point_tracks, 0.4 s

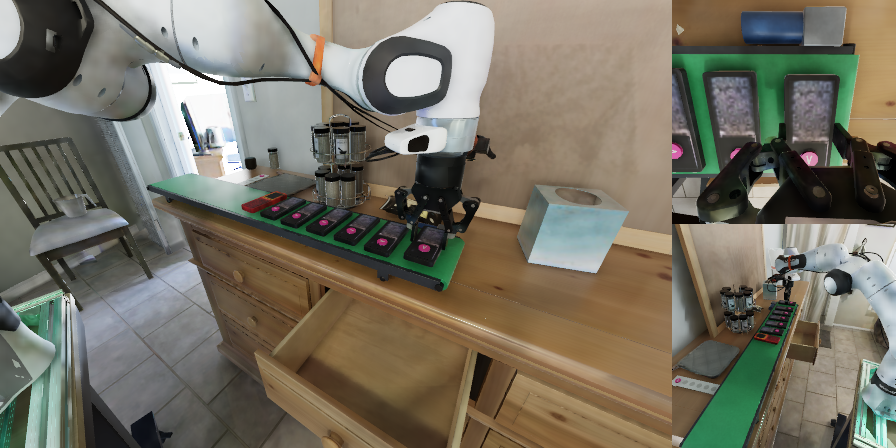R 176 30 497, 4 88 47, 84 23 -50, 53. Camera 335, -4 -88 -47
0: (438.0, 178.5, 0.441)
1: (410.0, 234.9, 0.515)
2: (449.0, 244.8, 0.479)

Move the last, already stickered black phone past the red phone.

0: (436.7, 178.1, 0.441)
1: (418.5, 236.9, 0.506)
2: (436.0, 241.4, 0.489)
